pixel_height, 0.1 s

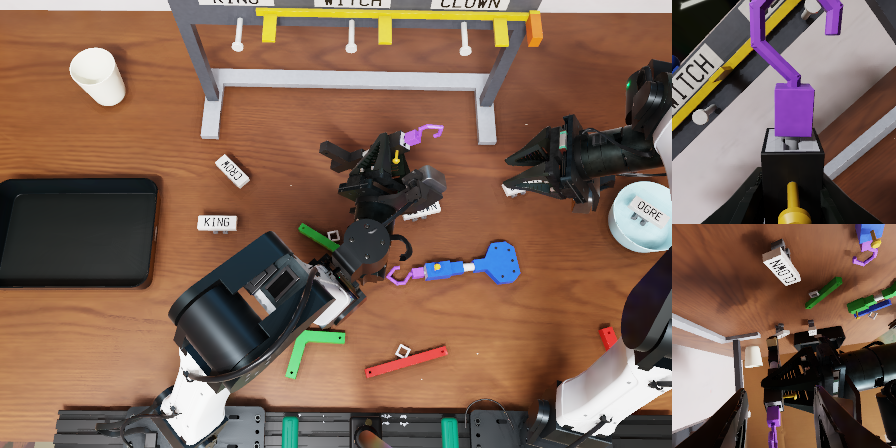R 246 712 334, -76 64 10, -21 -10 -97, 33. L 75 721 379, 20 -8 98, 73 68 -9, 23. Camera 892, 0 94 34, 100 0 0

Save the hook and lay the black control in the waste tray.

R492171192503495509499 L392165151497499518483
